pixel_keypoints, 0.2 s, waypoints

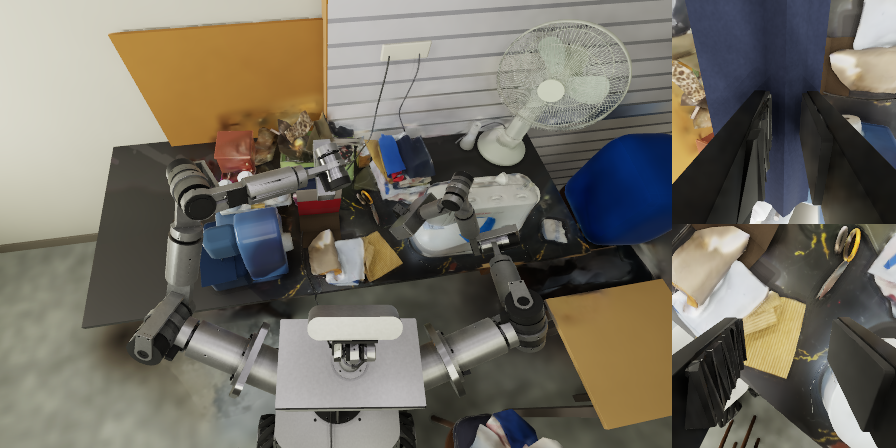R 190 -1 1152, -33 17 93, 65 -67 35, 51. L -41 -128 1048, -7 9 99, 10 99 -8, 17. Camera 1233, 2 -48 -88

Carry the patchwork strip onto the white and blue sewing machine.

R577488502551507503561488500 L488417487487437489486427488
